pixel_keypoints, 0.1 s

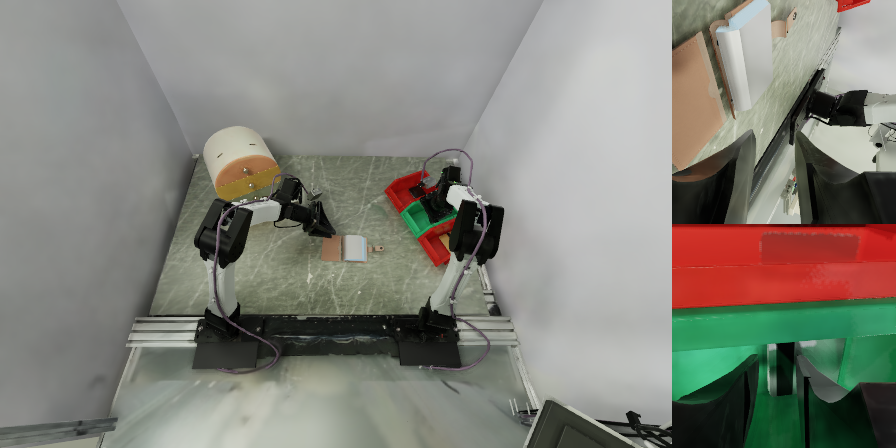R 380 -23 1122, -2 18 98, 89 -44 10, 27. L -20 27 1004, 88 27 39, 47 -46 -75, 24. Camera 956, 3 -52 -85

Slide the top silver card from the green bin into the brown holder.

R607484496589498495598491496 L462498500496508504492515496
